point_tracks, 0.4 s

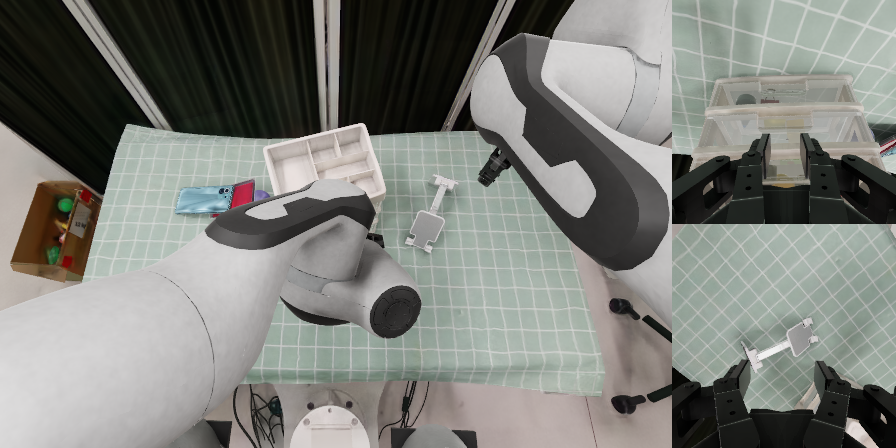R 274 -98 612, -1 38 92, -69 67 -28, 55. L 13 31 739, -18 -22 96, -96 24 -12, 26. Camera 848, 1 -38 -93
0: (533.8, 121.0, 0.501)
1: (509.3, 153.1, 0.622)
2: (484.4, 180.6, 0.601)
10: (355.7, 257.6, 0.624)
11: (331.2, 242.0, 0.736)
12: (352.9, 236.5, 0.742)

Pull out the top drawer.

0: (533.8, 121.1, 0.501)
1: (509.3, 153.0, 0.622)
2: (484.4, 180.7, 0.601)
10: (350.8, 252.8, 0.623)
11: (327.7, 238.6, 0.736)
12: (349.6, 232.9, 0.741)
